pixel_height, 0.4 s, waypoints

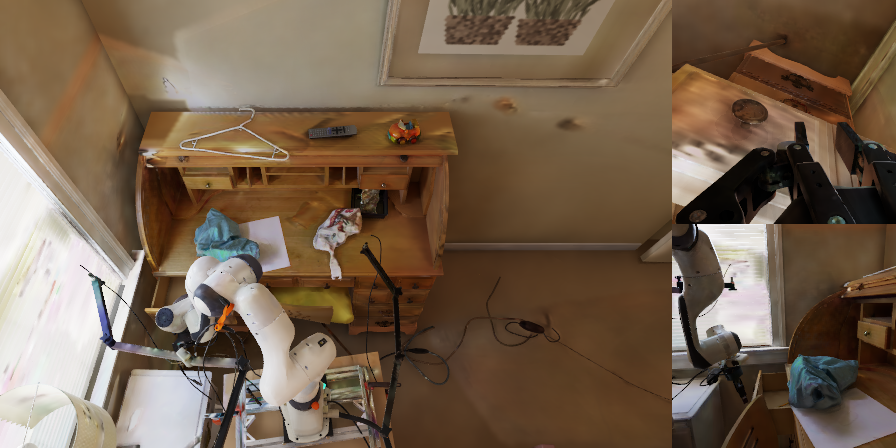R -577 1745 663, 3 96 28, -92 14 -37, 24. Camera 1838, 0 83 56, 100 -1 0

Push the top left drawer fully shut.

R196311080516503517501
